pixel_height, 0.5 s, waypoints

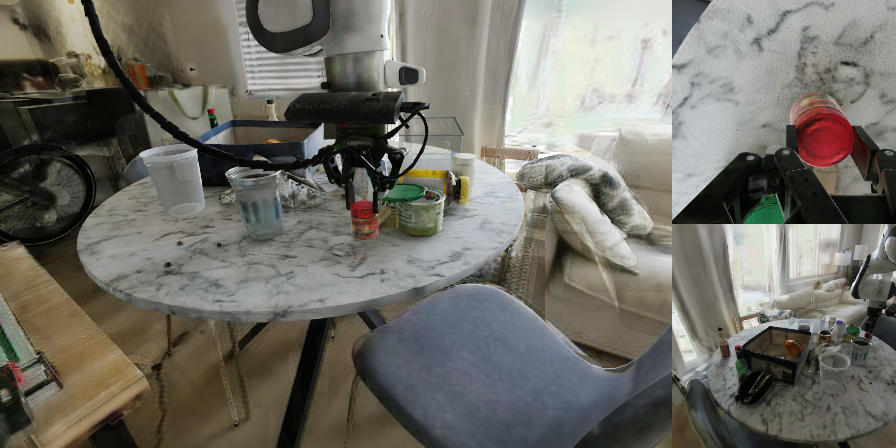R 34 209 492, 3 100 0, -89 2 46, 43. Camera 289, -2 44 90, 100 5 0

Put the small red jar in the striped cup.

R313135189500503503460
